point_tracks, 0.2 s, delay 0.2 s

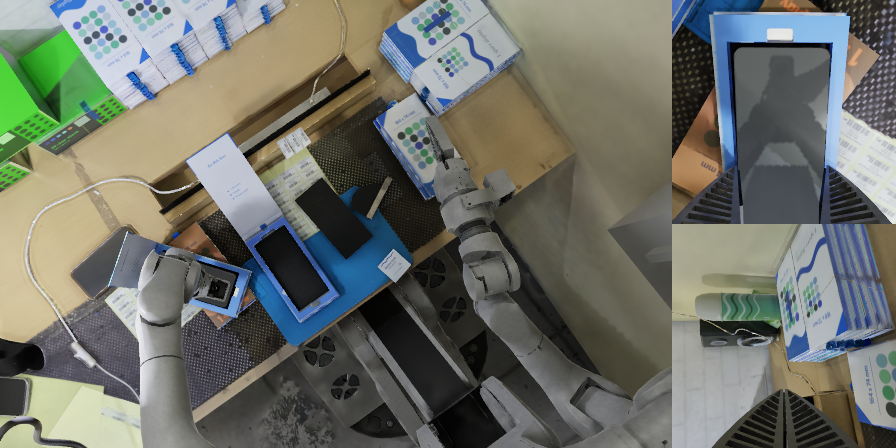R 186 -197 1258, -25 -86 45, 8 45 89, 0. L -321 109 1345, -19 7 98, -28 95 -13, 69. Camera 1403, 0 -12 -99
0: (451.8, 173.2, 1.204)
1: (431.9, 119.5, 1.249)
2: (431.4, 125.6, 1.267)
10: (178.9, 276.9, 1.228)
11: (175.1, 297.2, 1.340)
12: (188.4, 256.1, 1.351)

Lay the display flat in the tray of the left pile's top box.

0: (451.7, 173.2, 1.204)
1: (431.8, 119.6, 1.249)
2: (431.3, 125.6, 1.267)
10: (180.9, 277.0, 1.233)
11: (177.4, 296.4, 1.346)
12: (190.1, 257.0, 1.356)
